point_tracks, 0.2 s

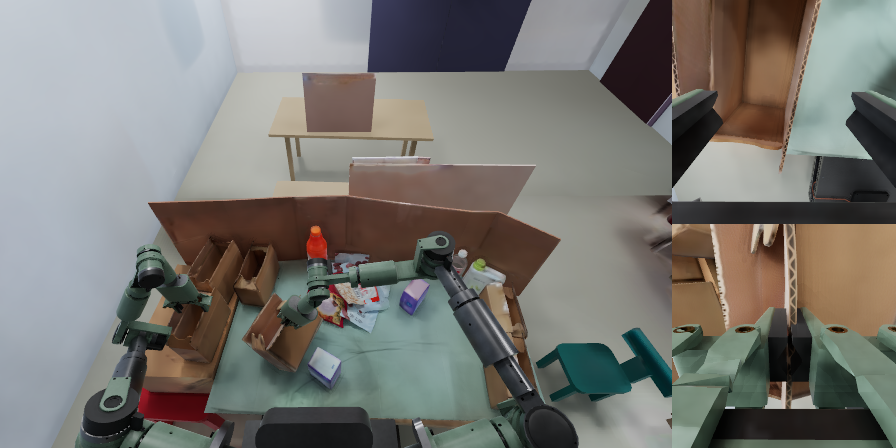R -173 338 1073, -39 46 80, 82 57 7, 2. L -485 294 1060, 1 66 76, 100 -4 2, 75. Camera 1254, -1 -67 -75
0: (296.0, 313.5, 0.977)
1: (283.3, 319.8, 1.072)
2: (288.6, 323.3, 1.074)
10: (180.6, 293.0, 0.969)
11: (208.3, 309.4, 1.061)
12: (180.1, 310.7, 1.059)

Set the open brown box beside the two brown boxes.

0: (296.5, 313.1, 0.973)
1: (283.8, 319.7, 1.067)
2: (288.6, 322.9, 1.069)
10: (181.1, 293.3, 0.969)
11: (208.8, 309.7, 1.061)
12: (180.6, 311.0, 1.059)
